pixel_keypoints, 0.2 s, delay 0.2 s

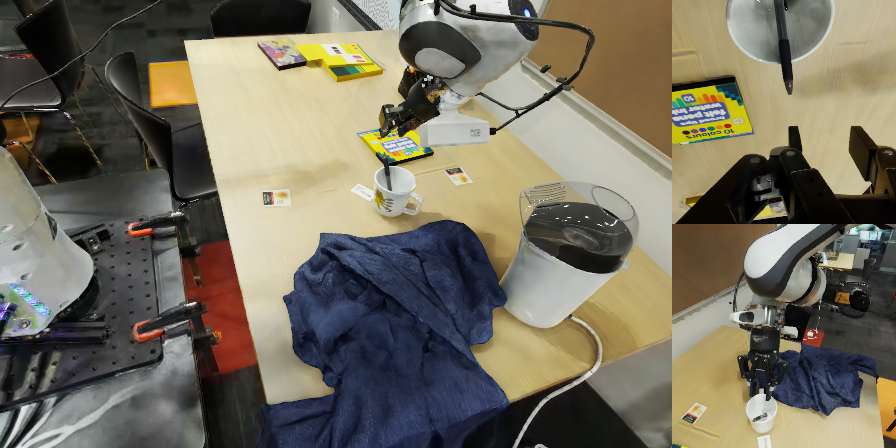R 118 -193 812, -36 22 91, -91 13 -40, 40. Camera 649, 9 -68 -73

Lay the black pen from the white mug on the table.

R606339557573376540558382538
